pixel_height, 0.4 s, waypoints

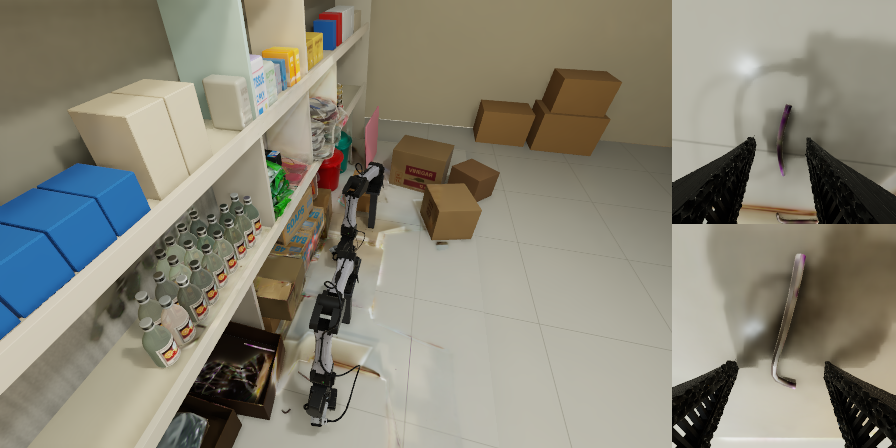R 67 1353 1290, 0 100 1, 22 -1 97, 93. L -49 1339 508, 0 100 -4, -99 1 12, 54. Camera 1370, 0 64 77, 100 0 0

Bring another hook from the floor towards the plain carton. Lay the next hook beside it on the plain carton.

R347262015499503500501 L324403012505502500501
